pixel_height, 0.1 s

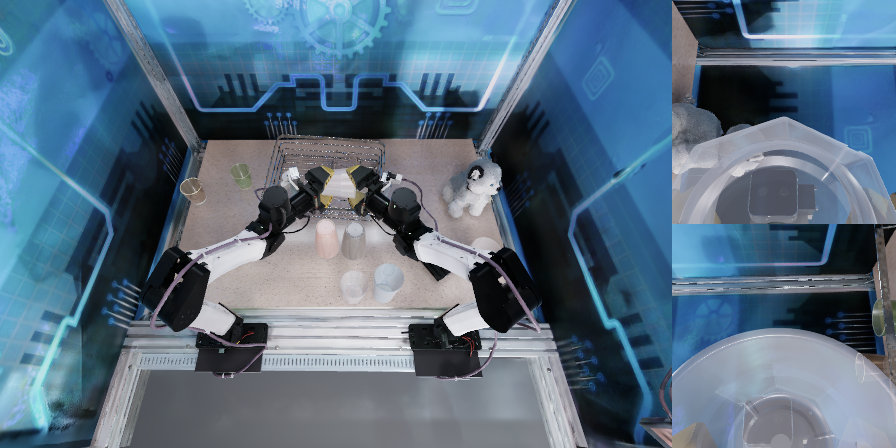R 33 688 528, -70 0 71, 0 100 0, 82. L -17 685 526, 73 1 68, 1 -100 0, 75. Camera 957, 0 87 50, 100 0 0

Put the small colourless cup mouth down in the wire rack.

R349182269500500500490 L331183269499500500485
